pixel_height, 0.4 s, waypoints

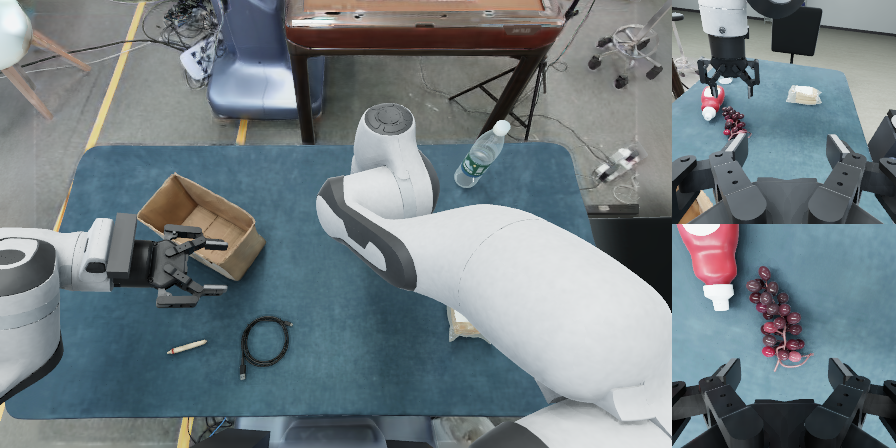R 68 739 338, -2 100 1, 27 1 -96, 78. L -198 598 170, 90 42 8, 12 -9 -99, 70. Camera 883, 0 92 39, 100 0 0

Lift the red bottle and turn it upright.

R392172131499490497499 L258225282513508457501
